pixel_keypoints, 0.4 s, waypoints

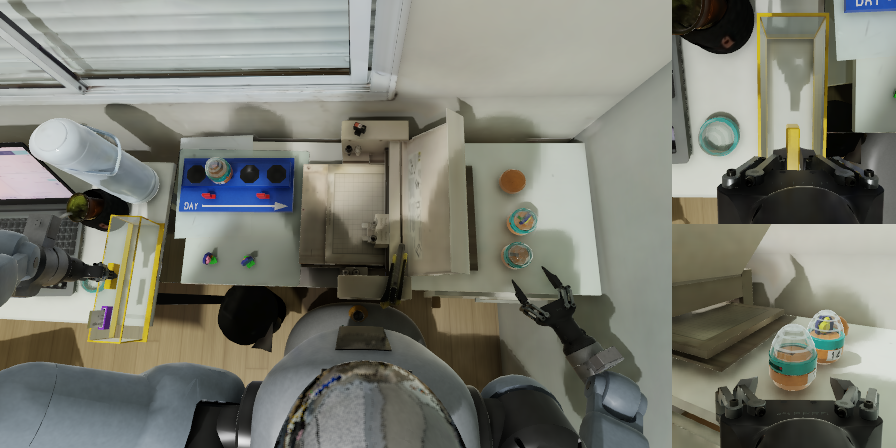R 470 126 936, -36 -79 50, 92 -39 4, 79. L -528 122 898, 4 23 97, 100 4 -5, 14. Camera 1002, -5 -22 -97

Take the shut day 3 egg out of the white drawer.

R723643500672590500710564500 L245570509283579508275578508
